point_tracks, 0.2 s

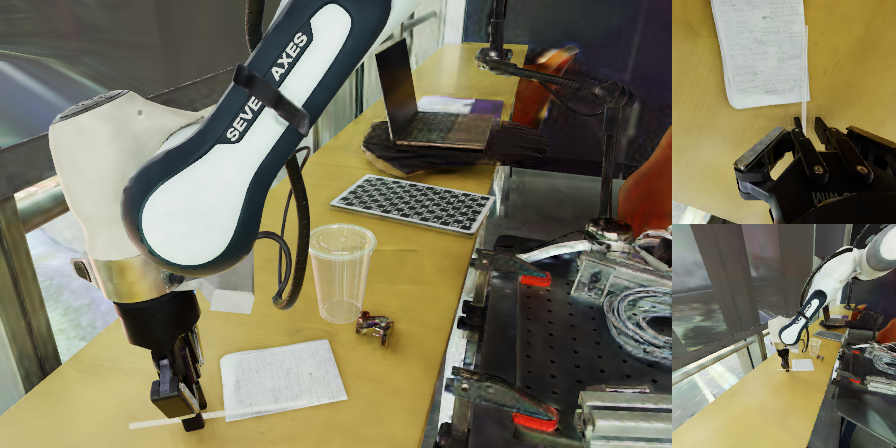R -156 206 606, 16 89 44, 15 42 -90, 27. Camera 473, 0 -90 -44
0: (163.0, 322.7, 0.554)
1: (196.5, 395.3, 0.628)
2: (193.1, 425.9, 0.585)

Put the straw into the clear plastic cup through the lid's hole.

0: (163.5, 328.9, 0.559)
1: (194.7, 399.5, 0.634)
2: (191.4, 429.9, 0.593)
